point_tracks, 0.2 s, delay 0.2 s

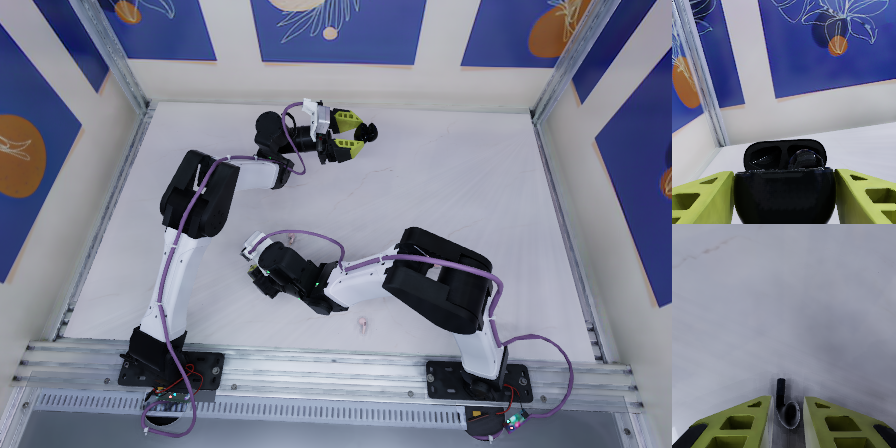R -172 92 870, -65 -14 75, 60 -69 39, 17. L 50 -196 849, 98 -6 -16, 0 93 -37, 50. Camera 836, -1 -50 -86
0: (288.9, 278.0, 0.780)
1: (253.2, 271.3, 0.863)
2: (264.4, 259.1, 0.878)
10: (305.5, 139.3, 0.869)
11: (359.5, 147.7, 0.837)
12: (358.8, 120.5, 0.862)

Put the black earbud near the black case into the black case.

0: (290.3, 278.6, 0.790)
1: (250.6, 277.0, 0.867)
2: (268.7, 256.5, 0.891)
10: (306.1, 140.3, 0.870)
11: (359.9, 147.6, 0.839)
12: (359.3, 122.5, 0.863)
